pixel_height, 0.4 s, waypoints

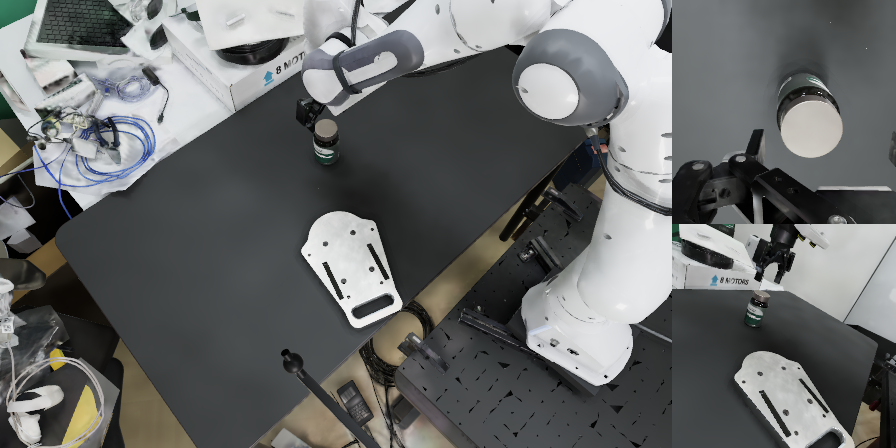R -23 876 724, -1 100 0, -76 -1 -65, 84. Camera 1034, 0 89 46, 100 0 0

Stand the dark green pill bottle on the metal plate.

R325119143499501498500
